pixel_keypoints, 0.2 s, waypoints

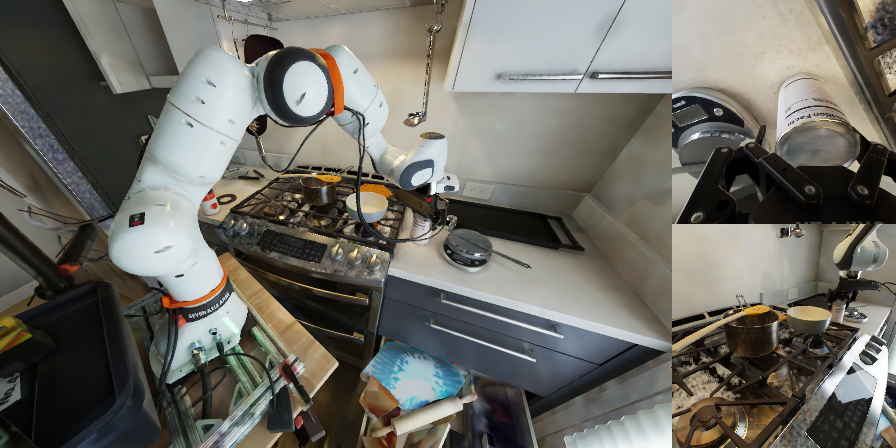R 343 -1 820, 22 72 66, -48 -51 71, 89. Camera 570, -2 -81 -59

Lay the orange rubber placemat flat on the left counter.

R590462500599510500578489500
